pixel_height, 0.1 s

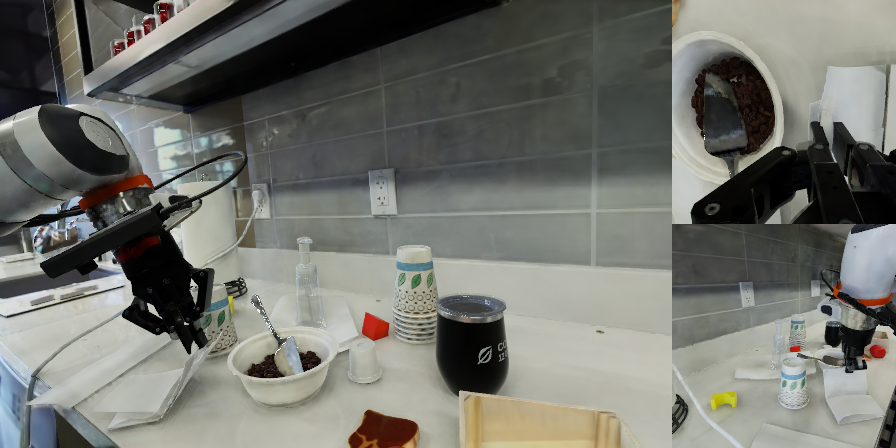R -212 190 442, 39 92 -6, -92 39 -6, 8. Camera 274, -1 9 100, 100 7 0

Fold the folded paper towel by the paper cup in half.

R157331103502501486492
